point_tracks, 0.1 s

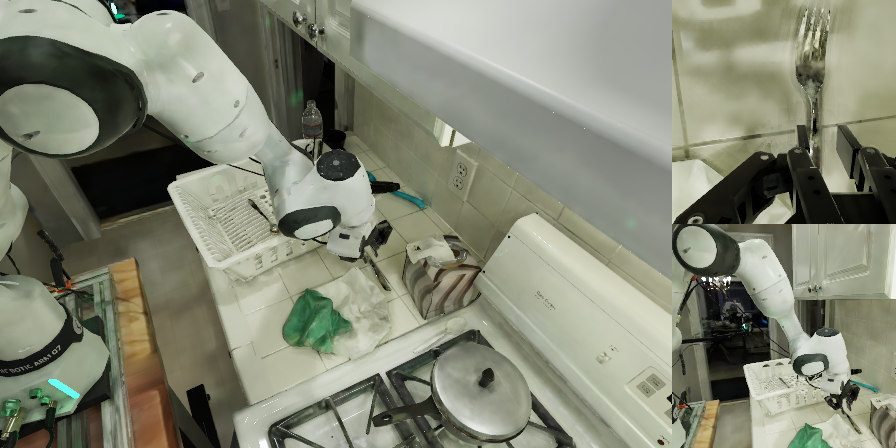R 78 73 895, 22 49 84, 87 -49 6, 24. Camera 712, 0 -72 -69
0: (360.6, 230.6, 0.794)
1: (361.0, 259.4, 0.893)
2: (376.9, 250.2, 0.896)

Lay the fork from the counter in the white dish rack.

0: (357.9, 232.0, 0.791)
1: (359.5, 260.2, 0.891)
2: (375.6, 250.6, 0.893)
